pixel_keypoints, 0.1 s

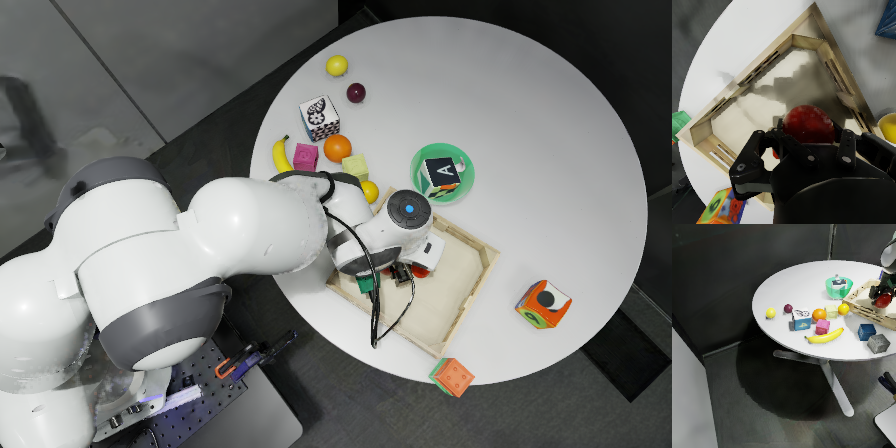R 121 84 1034, 2 32 95, -32 -90 30, 77. Camera 1063, -1 -30 -95

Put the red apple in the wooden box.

R558535515556571520549537507
